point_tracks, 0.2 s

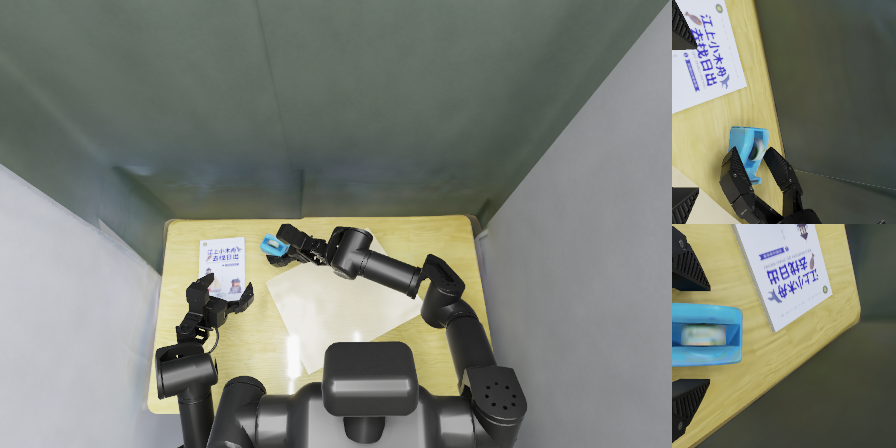R -198 71 1335, -68 1 74, 38 -85 36, 78. L -296 155 1200, 21 -49 84, 97 23 -11, 108. Camera 1278, -2 -39 -92
0: (297.5, 247.2, 1.247)
1: (268.4, 259.3, 1.318)
2: (281.4, 232.9, 1.353)
10: (215.3, 304.6, 1.098)
11: (255.0, 282.8, 1.193)
12: (213.7, 272.2, 1.207)

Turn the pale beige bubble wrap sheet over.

0: (297.9, 246.5, 1.245)
1: (268.7, 258.7, 1.316)
2: (281.7, 232.2, 1.350)
